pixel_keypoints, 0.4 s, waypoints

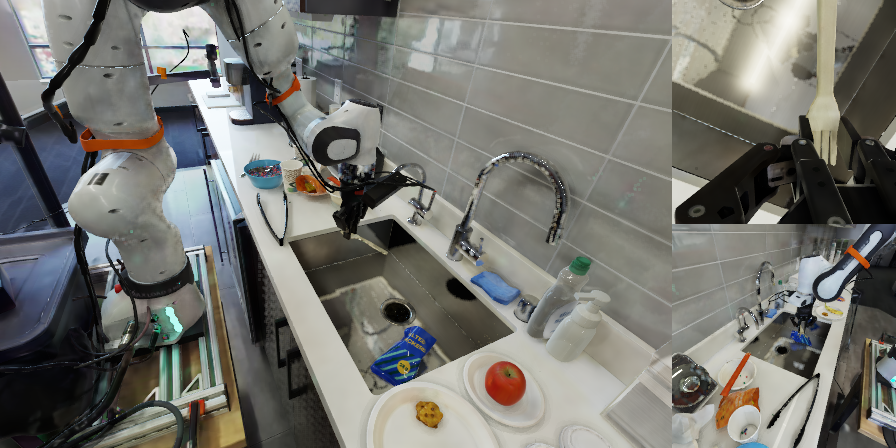R 39 23 900, -5 83 56, -64 40 -66, 24. Camera 810, 5 -83 -56

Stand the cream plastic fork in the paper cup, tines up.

R508419600502460609497463632
